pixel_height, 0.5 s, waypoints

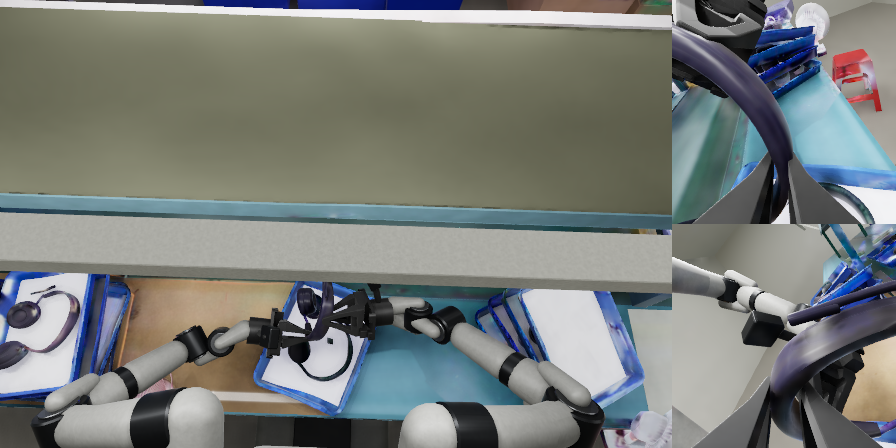R -5 999 242, -98 -11 -14, -17 65 74, 18. L -41 1072 220, 99 16 -6, -11 30 -95, 9. Camera 1298, 1 91 42, 100 -1 0

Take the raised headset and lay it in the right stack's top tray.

R327317299500500500482 L310336226500500500528
